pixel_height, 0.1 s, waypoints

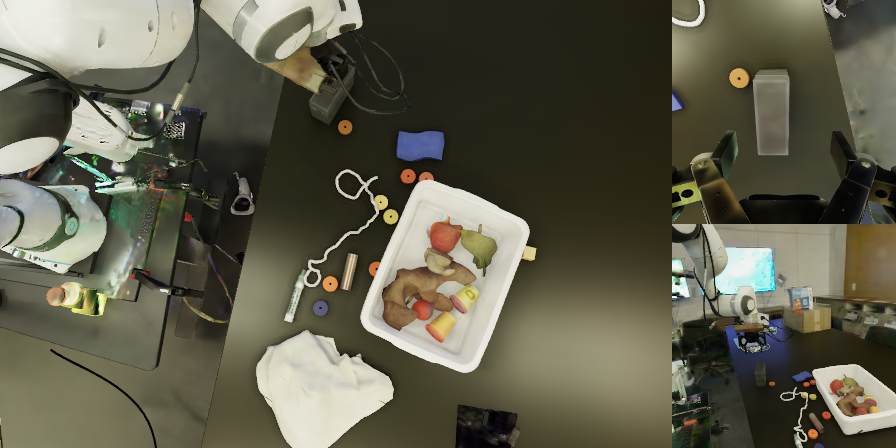R -44 933 471, 1 100 0, -86 0 51, 81. Camera 1139, 0 99 16, 100 0 0

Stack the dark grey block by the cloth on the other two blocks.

R304075220500498501499
